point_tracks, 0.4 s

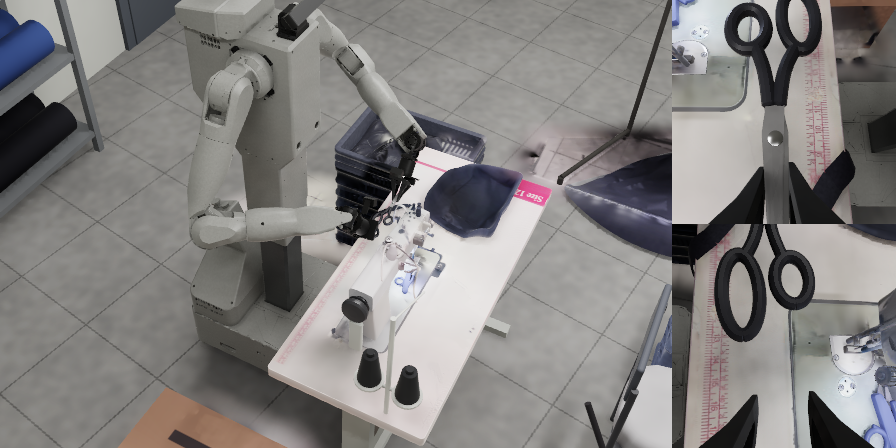R 125 30 2836, 45 23 86, 84 21 -49, 31. L 213 -91 2971, -32 95 7, -89 -32 34, 14. Base. Camera 2166, 0 -70 -72
0: (357.8, 225.0, 2.732)
1: (366.5, 231.4, 2.848)
2: (379.4, 234.6, 2.823)
10: (406.8, 166.3, 2.963)
11: (391.6, 196.9, 2.977)
12: (400.3, 199.9, 2.966)
base: (0.000, 0.000, 0.000)

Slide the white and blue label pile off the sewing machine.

0: (354.3, 231.1, 2.727)
1: (368.0, 242.4, 2.831)
2: (376.5, 243.6, 2.811)
10: (415.9, 159.3, 2.985)
11: (402.8, 190.5, 2.995)
12: (407.9, 192.1, 2.988)
